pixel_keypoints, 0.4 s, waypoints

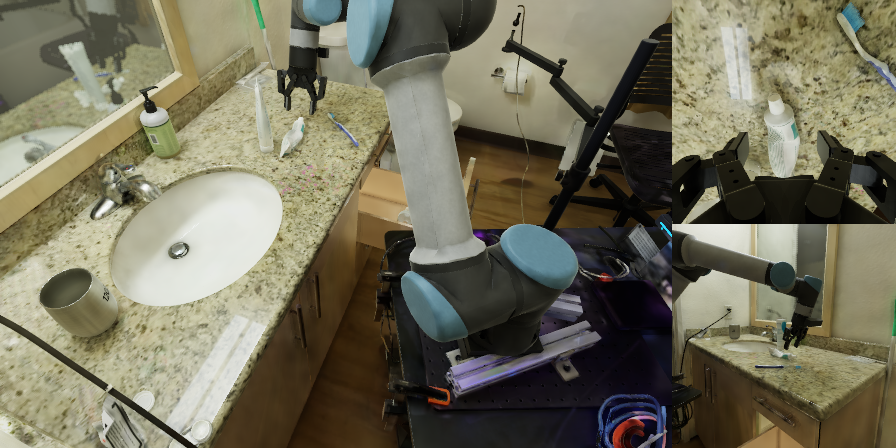R -100 -325 1038, -11 87 47, 95 23 -21, 62. Camera 618, 0 -67 -74

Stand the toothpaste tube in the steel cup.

R464288524448350522477358523
